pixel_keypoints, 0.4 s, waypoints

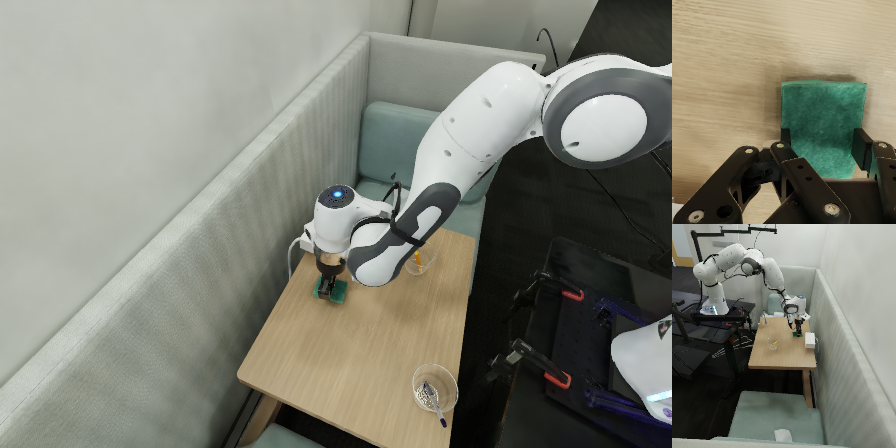R -18 175 881, -5 67 74, -26 71 -65, 51. Camera 787, 5 -66 -75

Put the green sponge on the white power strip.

R499549465500575466494604472
